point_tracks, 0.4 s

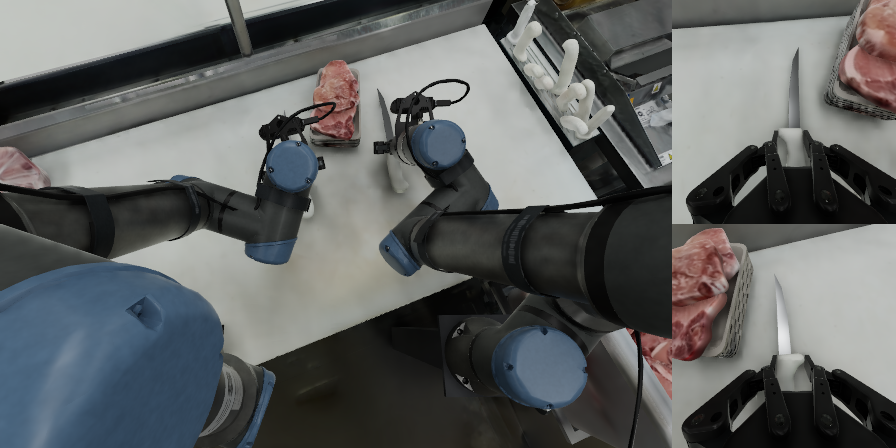R 147 -189 813, -5 -22 98, 100 -6 3, 44. L -101 -125 786, -13 -13 98, 96 -26 9, 40. Camera 749, 2 -28 -96
0: (408.9, 146.4, 0.696)
1: (383.2, 147.6, 0.812)
2: (409.2, 146.4, 0.814)
10: (293.1, 169.9, 0.668)
11: (305.5, 168.2, 0.789)
12: (280.8, 174.6, 0.784)

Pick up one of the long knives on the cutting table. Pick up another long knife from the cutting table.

0: (408.7, 147.3, 0.699)
1: (390.1, 148.0, 0.815)
2: (402.1, 147.4, 0.816)
10: (293.4, 170.7, 0.671)
11: (298.8, 170.7, 0.791)
12: (287.9, 173.5, 0.788)
